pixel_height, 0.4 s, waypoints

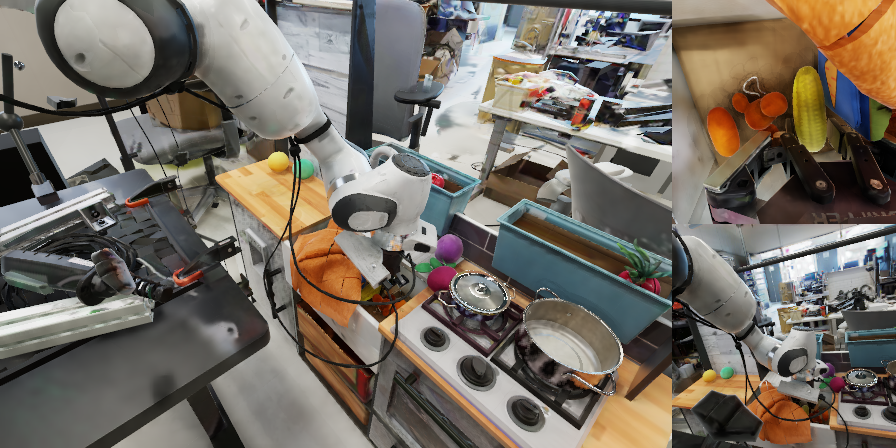R 100 596 547, -8 99 11, -56 -14 82, 42. Camera 633, 0 60 80, 100 -1 0

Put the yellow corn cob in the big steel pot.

R379284042501500499499
